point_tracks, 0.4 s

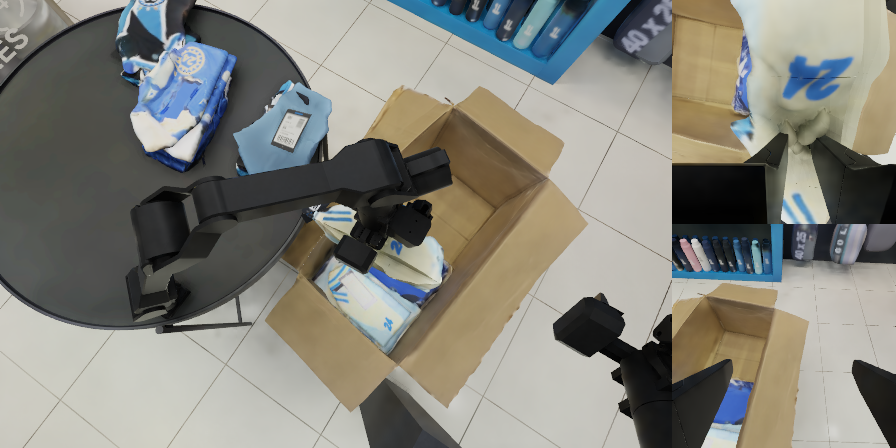R 369 120 450, 42 -45 79, 85 50 -16, 86. L 77 12 663, 15 34 93, -51 83 -22, 12. Camera 753, 0 -26 -97
0: (663.2, 401.6, 0.355)
1: (593.5, 297.9, 0.458)
2: (677.5, 344.6, 0.441)
10: (375.2, 205.2, 0.552)
11: (374.1, 238.3, 0.659)
12: (382.8, 223.4, 0.667)

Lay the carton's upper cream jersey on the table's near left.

0: (663.2, 401.6, 0.355)
1: (593.4, 297.8, 0.458)
2: (677.6, 344.7, 0.441)
10: (353.5, 145.5, 0.499)
11: (364.6, 185.1, 0.610)
12: (367.7, 174.2, 0.614)
